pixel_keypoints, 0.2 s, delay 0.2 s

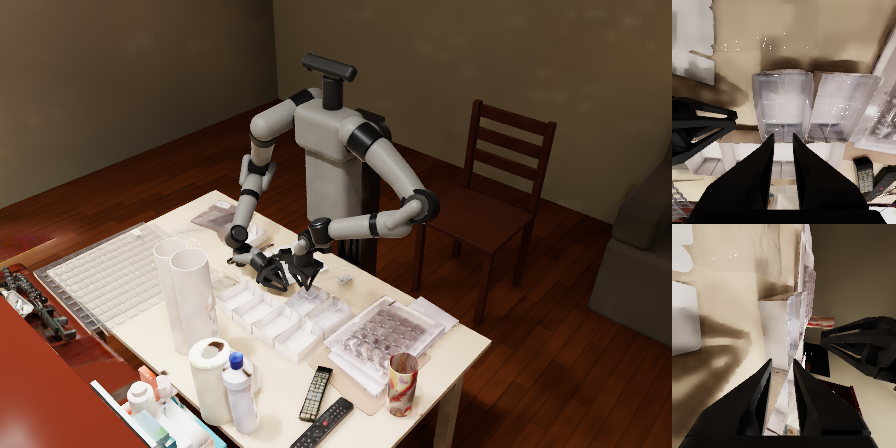R -160 195 1847, 71 63 -31, 25 -64 -73, 25. L -93 185 1773, 0 83 56, 78 35 -52, 22. Base. Camera 1254, 0 -83 -56

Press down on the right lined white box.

R425560499451602499453590499 L470547507475597509467590506 B500500500
